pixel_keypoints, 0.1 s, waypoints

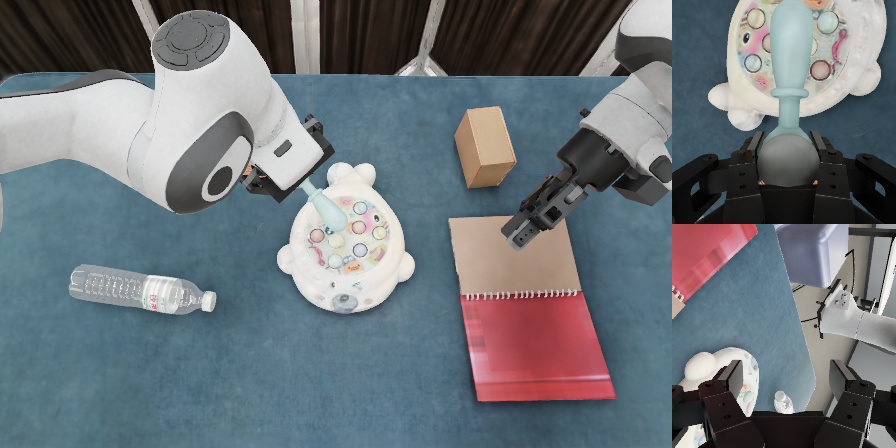R 240 14 654, -64 72 26, -22 16 -96, 66. L -58 -75 726, 20 26 95, -73 68 -3, 34. Camera 815, 2 -37 -93

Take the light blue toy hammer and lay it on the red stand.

R740425499668514499674533507 L474427468492469476502454473
